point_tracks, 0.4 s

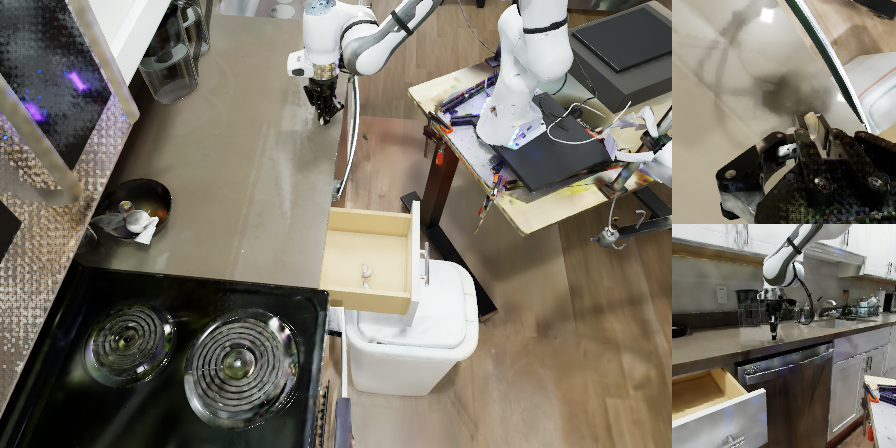R -34 -298 1368, 0 54 84, 71 59 -39, 17. Camera 1001, 0 -55 -84
0: (322.9, 84.8, 1.267)
1: (319.4, 114.9, 1.375)
2: (328.6, 121.6, 1.361)

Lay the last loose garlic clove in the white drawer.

0: (324.4, 96.6, 1.163)
1: (322.2, 130.4, 1.266)
2: (328.4, 133.7, 1.260)
